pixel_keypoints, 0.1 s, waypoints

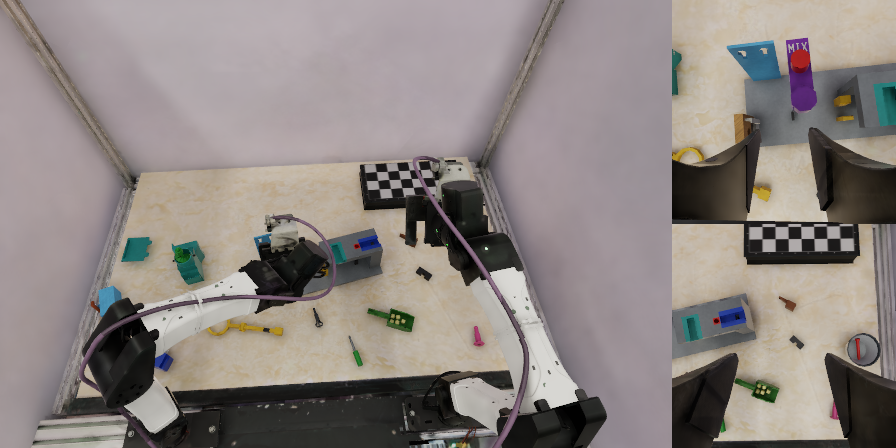R 205 3 835, -4 -32 94, 100 -4 3, 90. L -123 94 936, -18 -34 92, 98 -14 14, 52. Camera 983, 0 -56 -83

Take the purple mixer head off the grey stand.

R613533500570503500620499500 L461587518466543512440553512
